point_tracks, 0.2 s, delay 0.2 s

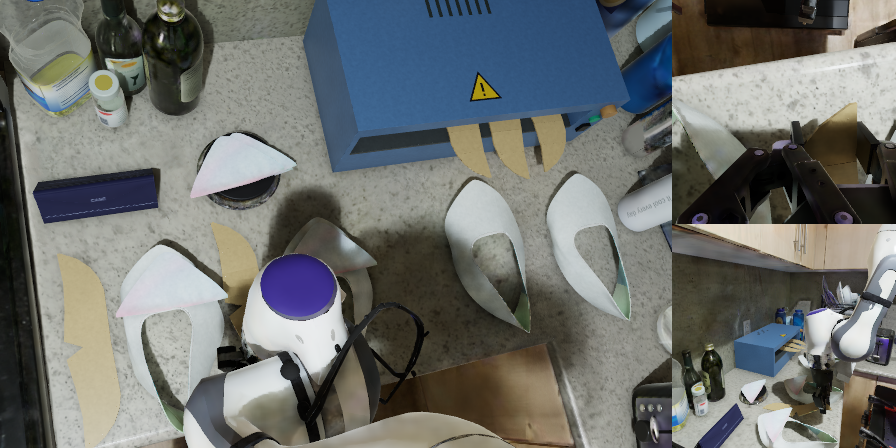R -96 202 865, -18 43 88, -98 3 -21, 41. Camera 953, 22 -27 -94
0: (274.9, 346.9, 0.759)
1: (288.7, 367.3, 0.871)
2: (244.9, 370.9, 0.858)

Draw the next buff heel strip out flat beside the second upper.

0: (274.4, 358.3, 0.786)
1: (275.5, 381.3, 0.892)
2: (260.8, 382.3, 0.888)
